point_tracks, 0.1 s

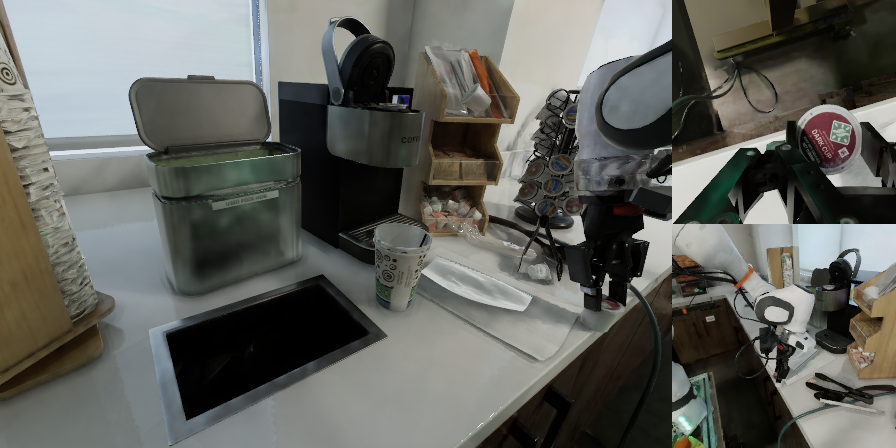R 412 119 497, 4 99 12, -96 7 -27, 49. Camera 340, 5 -91 -41
0: (609.2, 223.9, 0.483)
1: (620.9, 298.6, 0.507)
2: (588.1, 304.8, 0.488)

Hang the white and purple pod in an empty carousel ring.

0: (619.5, 210.4, 0.471)
1: (617.2, 288.0, 0.494)
2: (603.7, 290.4, 0.487)
